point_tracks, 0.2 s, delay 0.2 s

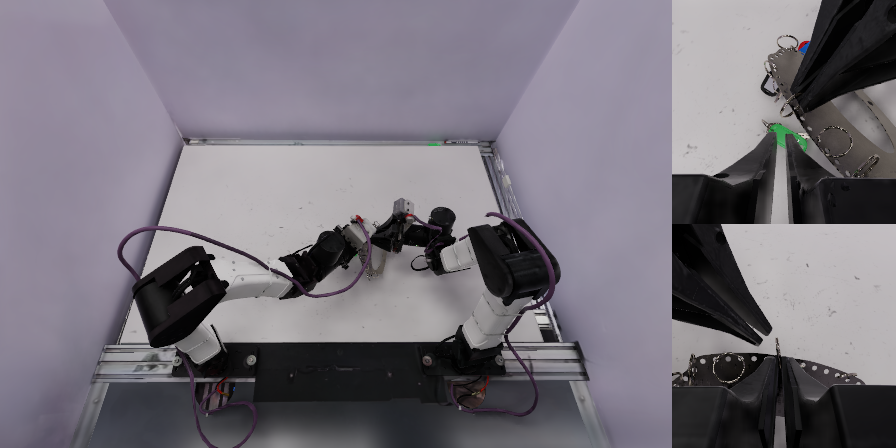R 89 35 854, -98 -12 13, 17 -82 55, 2. L 47 47 847, 59 -41 70, 70 69 -18, 9. Camera 854, 0 -52 -86
0: (413.2, 242.6, 0.838)
1: (368.2, 240.4, 0.848)
2: (369.1, 233.6, 0.860)
10: (326.4, 263.4, 0.763)
11: (357.1, 245.3, 0.844)
12: (349.5, 237.7, 0.850)

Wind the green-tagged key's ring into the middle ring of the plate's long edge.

0: (413.3, 243.6, 0.840)
1: (368.4, 240.9, 0.851)
2: (369.4, 234.8, 0.862)
10: (326.8, 263.8, 0.763)
11: (357.8, 246.1, 0.844)
12: (350.0, 238.2, 0.850)
